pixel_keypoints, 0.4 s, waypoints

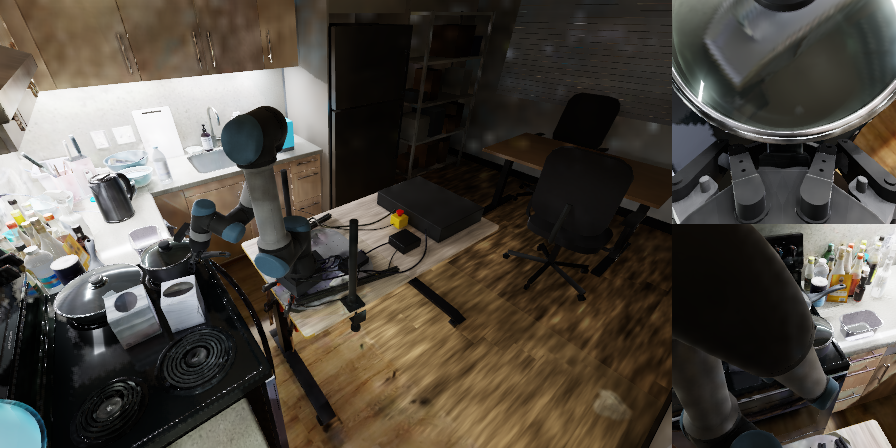R -559 161 1246, -33 77 55, 5 -56 83, 0. Camera 885, 0 -83 -56

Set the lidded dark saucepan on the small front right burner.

R365528502359568489366553516
